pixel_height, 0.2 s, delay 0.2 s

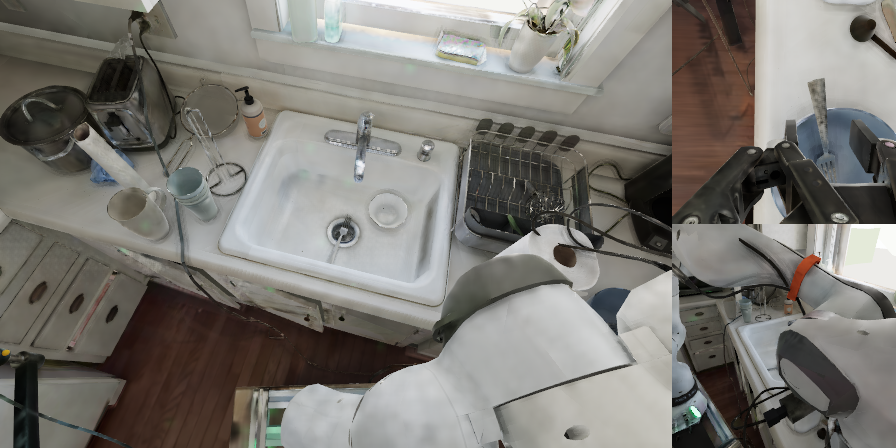R 590 636 89, -17 98 9, 22 -5 97, 40. Camera 809, 1 89 45, 100 -1 0

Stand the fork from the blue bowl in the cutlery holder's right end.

R622323155494480506501
